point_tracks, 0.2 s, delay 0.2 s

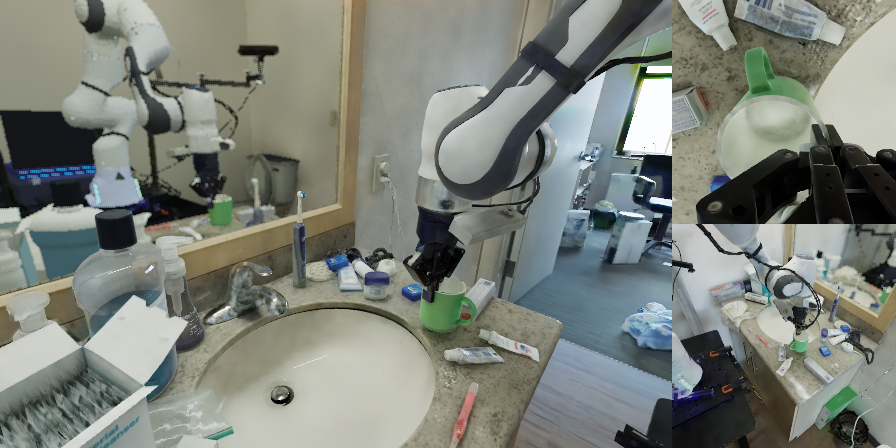R 170 126 623, -1 94 35, -84 18 -51, 5. Camera 409, 4 -94 -33
0: (438.0, 232.4, 0.581)
1: (435.2, 292.3, 0.629)
2: (425.4, 296.4, 0.616)

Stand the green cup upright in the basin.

0: (444.0, 210.1, 0.562)
1: (439.8, 274.3, 0.609)
2: (431.7, 277.3, 0.598)
